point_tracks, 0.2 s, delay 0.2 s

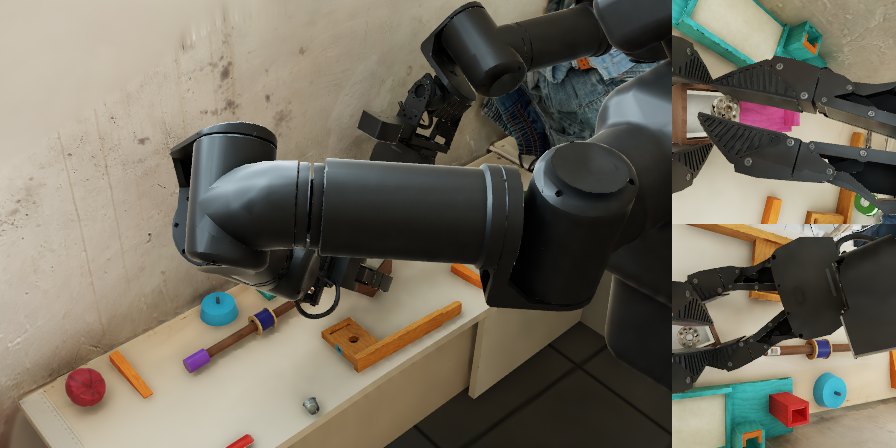R 44 35 1311, -39 88 27, -65 -47 60, 21. L 45 82 1337, 34 18 93, 88 29 -37, 48. Camera 904, 0 -79 -61
0: (396.0, 176.9, 1.278)
1: (373.2, 253.5, 1.298)
2: (355.6, 240.7, 1.323)
10: (339.5, 266.4, 1.226)
11: (384.4, 283.1, 1.325)
12: (345.7, 269.7, 1.350)

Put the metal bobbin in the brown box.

0: (396.3, 185.2, 1.287)
1: (372.7, 260.2, 1.309)
2: (358.1, 249.7, 1.329)
10: (339.5, 266.3, 1.226)
11: (378.8, 281.1, 1.328)
12: (351.2, 271.6, 1.346)
